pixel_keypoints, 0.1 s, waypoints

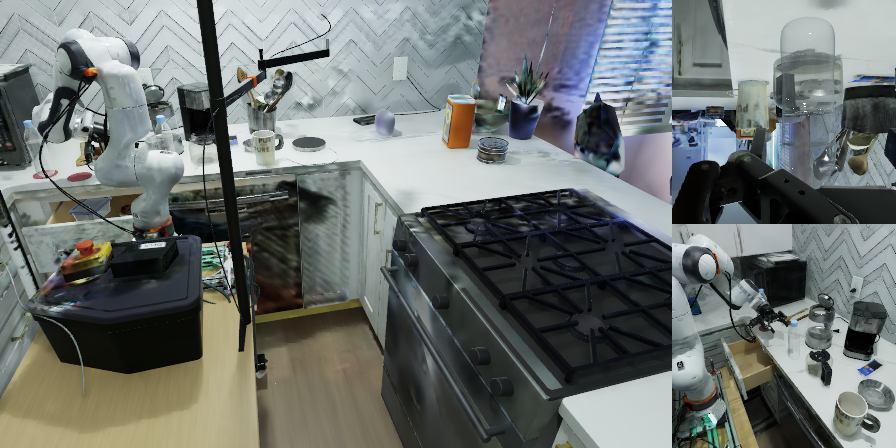R -776 -321 1745, 83 16 53, -41 -47 78, 88. Camera 727, 0 -86 -50

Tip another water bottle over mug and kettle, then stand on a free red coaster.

R269367500304386499302373500
